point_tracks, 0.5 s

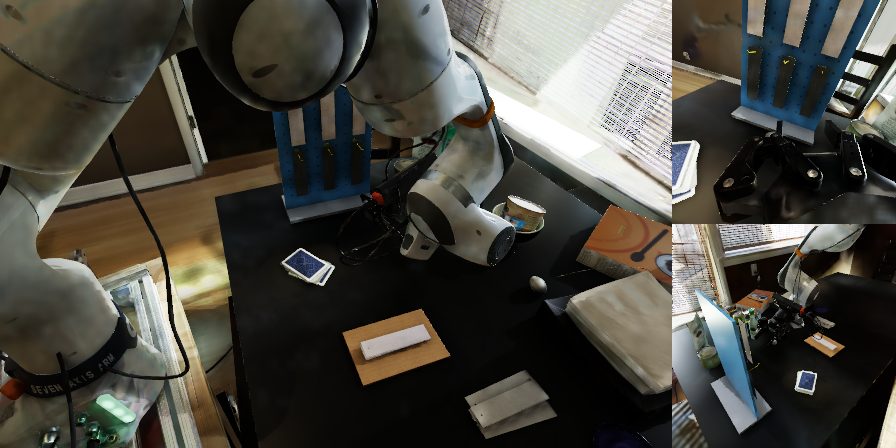R 90 -75 843, -48 -32 82, 80 -54 25, 62. Camera 626, -2 -76 -65
0: (409.0, 206.2, 0.745)
1: (361.4, 200.9, 0.833)
2: (389.2, 182.2, 0.854)

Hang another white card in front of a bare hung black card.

0: (413.9, 214.5, 0.693)
1: (363.0, 225.0, 0.781)
2: (385.3, 198.4, 0.808)
